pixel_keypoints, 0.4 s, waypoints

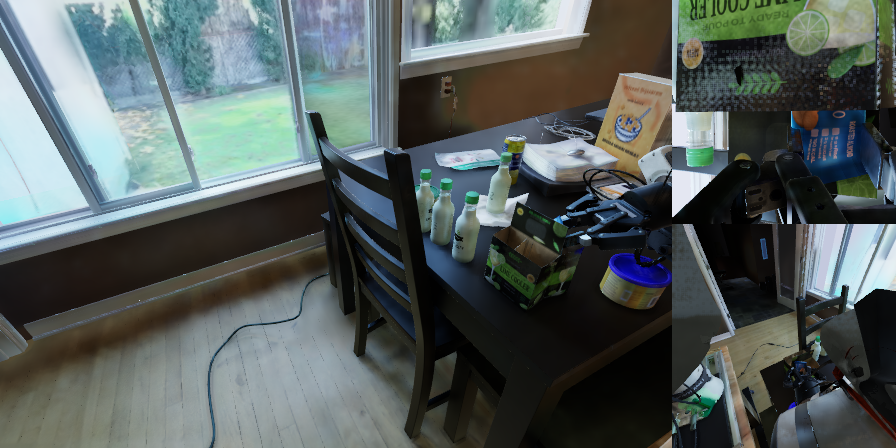R 400 18 578, -91 33 23, -2 54 -84, 38. Camera 494, -8 -84 -54

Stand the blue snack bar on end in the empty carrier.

R798481510716503500729524520
